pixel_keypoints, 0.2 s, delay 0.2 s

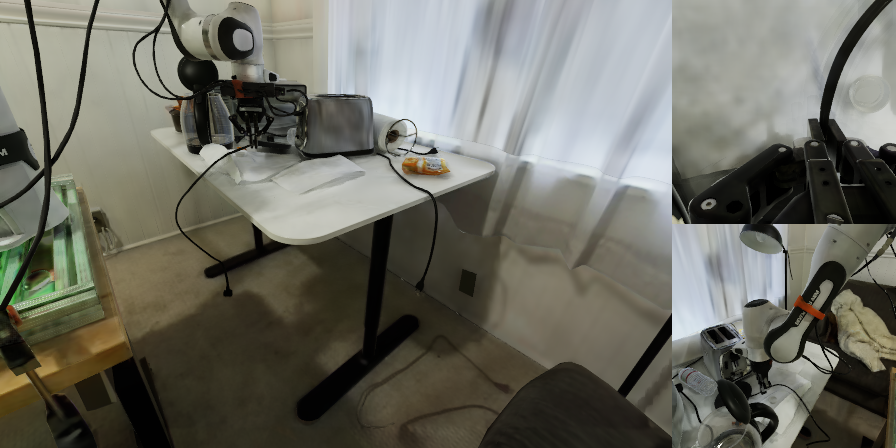R -250 -244 917, -5 88 47, -99 2 -13, 5. Camera 283, 2 -88 -48

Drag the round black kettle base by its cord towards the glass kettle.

R417330519424391518418391520
